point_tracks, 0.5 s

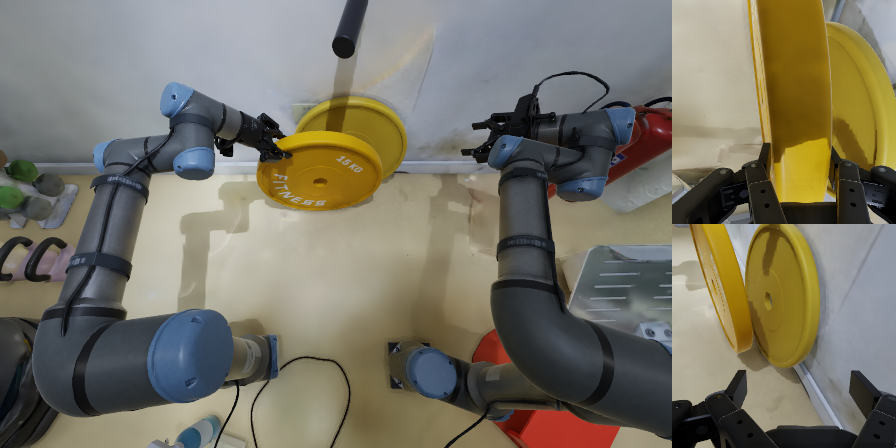R 374 -242 768, -67 -15 73, 45 -86 23, 88. L -144 -225 793, 61 10 78, -13 -97 22, 48. Camera 1026, -1 -40 -92
0: (515.2, 135.6, 0.681)
1: (460.4, 154.6, 0.756)
2: (472.9, 124.9, 0.781)
10: (252.2, 132.9, 0.699)
11: (286.1, 137.3, 0.800)
12: (288.2, 158.1, 0.785)

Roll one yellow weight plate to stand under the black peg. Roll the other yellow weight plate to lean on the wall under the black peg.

0: (515.2, 135.7, 0.681)
1: (460.4, 154.7, 0.756)
2: (472.9, 125.0, 0.781)
10: (268.9, 128.3, 0.686)
11: (301.3, 140.1, 0.785)
12: (302.0, 148.9, 0.779)
